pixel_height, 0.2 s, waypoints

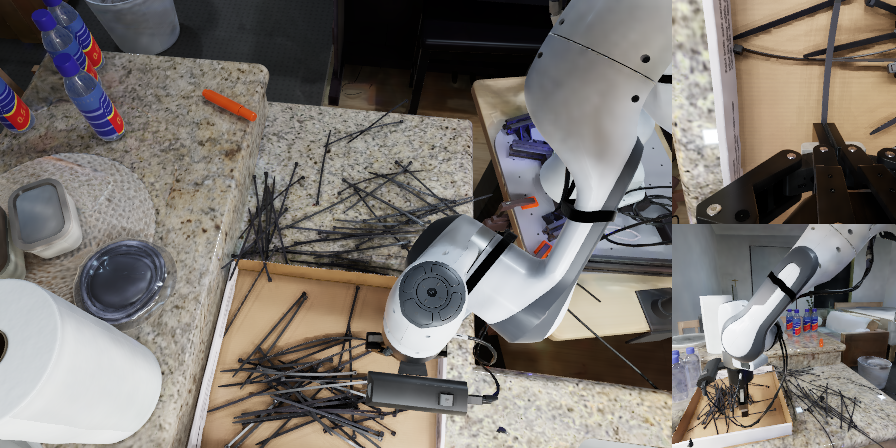R 105 799 158, 2 100 2, -99 2 11, 3. Camera 841, -1 89 45, 100 1 0

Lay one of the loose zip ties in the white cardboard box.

R397358024498500501497
